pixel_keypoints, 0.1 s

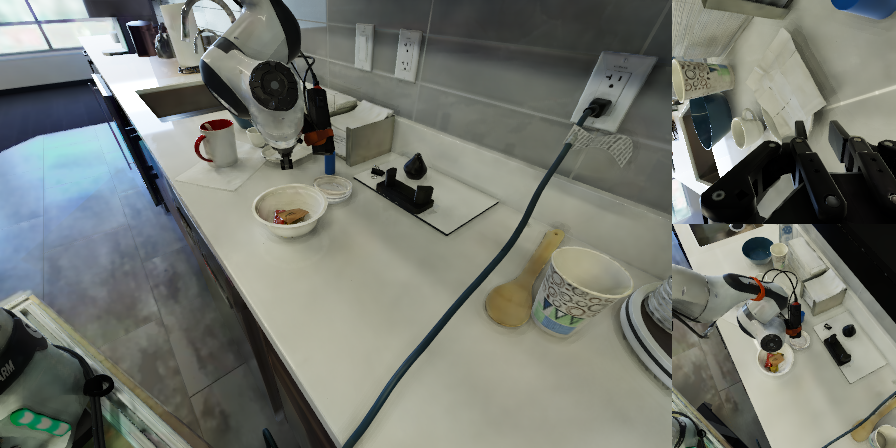R -128 -189 765, -11 2 99, 11 99 0, 24. Camera 404, -1 -78 -63

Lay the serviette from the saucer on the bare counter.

R450369513453381511454402511
